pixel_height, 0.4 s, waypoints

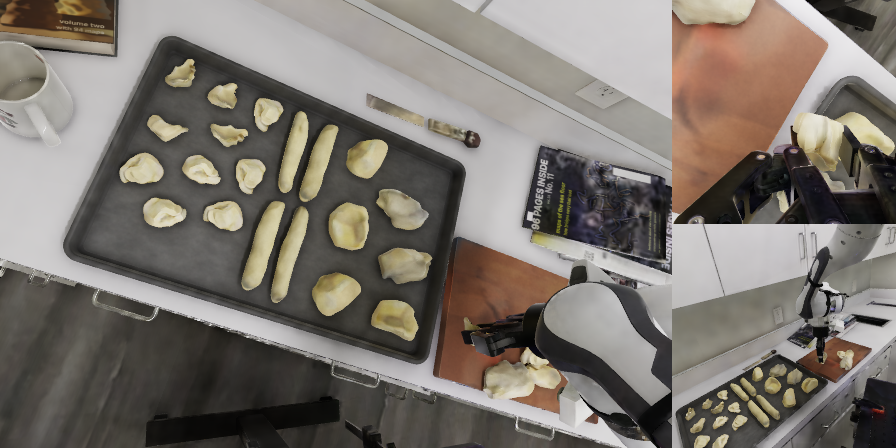R 441 611 -23, -17 98 -6, -94 -18 -29, 31. Camera 724, 31 93 21, 95 -32 0

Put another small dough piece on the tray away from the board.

R378311110517484491469
